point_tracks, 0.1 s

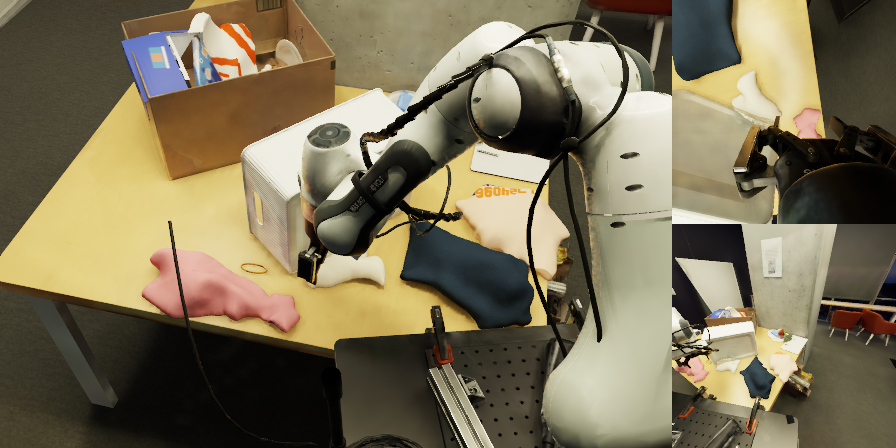R -25 84 1252, -4 65 76, -48 65 -59, 88. Camera 1153, 0 -67 -74
0: (324.9, 227.2, 1.161)
1: (336.2, 247.9, 1.284)
2: (309.3, 285.9, 1.220)

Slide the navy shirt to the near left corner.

0: (350.6, 221.4, 1.148)
1: (360.5, 243.0, 1.270)
2: (333.8, 281.0, 1.208)
